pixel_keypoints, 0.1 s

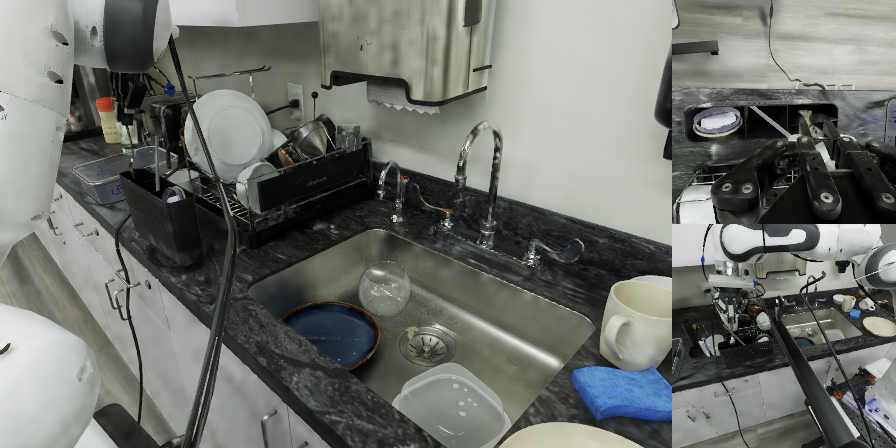R -431 -219 919, -23 88 42, -68 -45 58, 18. Camera 498, -4 -89 -45

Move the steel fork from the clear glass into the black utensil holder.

R294271528296361528291358517
